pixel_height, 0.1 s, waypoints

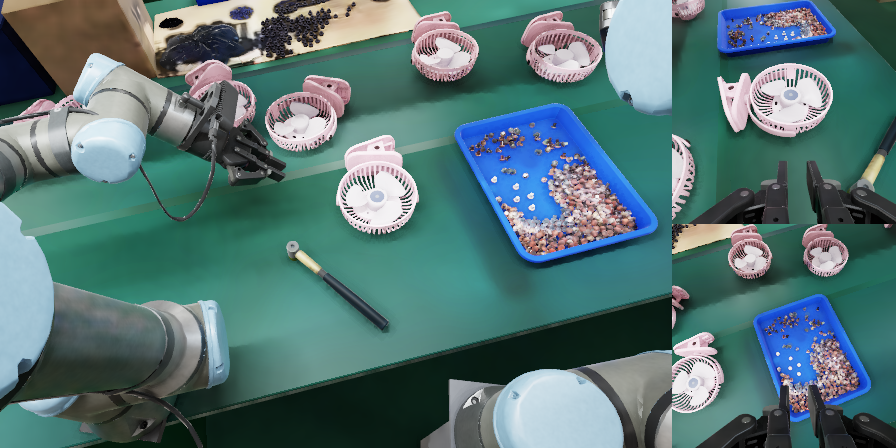R 315 328 418, 6 89 46, 99 0 -11, 19. L -146 582 478, 71 71 1, 2 0 -100, 19. Camera 738, -6 85 52, 100 7 0

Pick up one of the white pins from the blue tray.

R574084316482489496501 L277170156499500500501
